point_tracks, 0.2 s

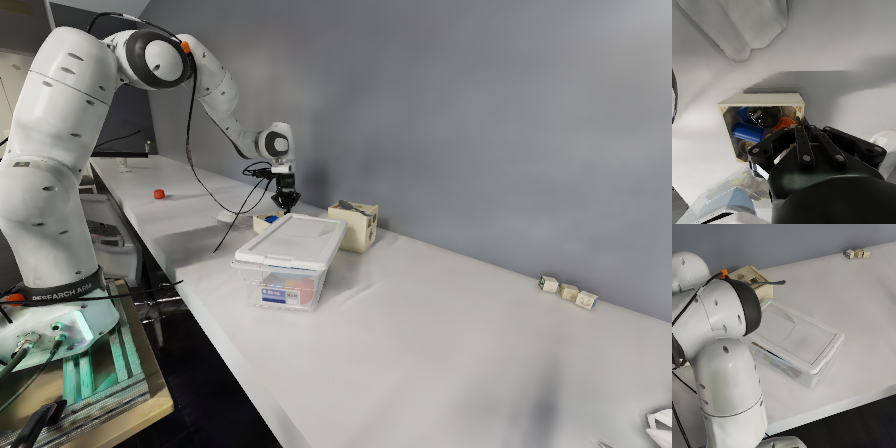R -199 -40 1048, 0 96 26, 70 -19 68, 6. Camera 370, 5 -95 -32
0: (285.6, 184.8, 1.016)
1: (284.6, 214.8, 1.039)
2: (289.8, 213.8, 1.057)

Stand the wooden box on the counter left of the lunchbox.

0: (286.6, 187.3, 1.023)
1: (286.5, 217.0, 1.046)
2: (290.6, 216.2, 1.059)
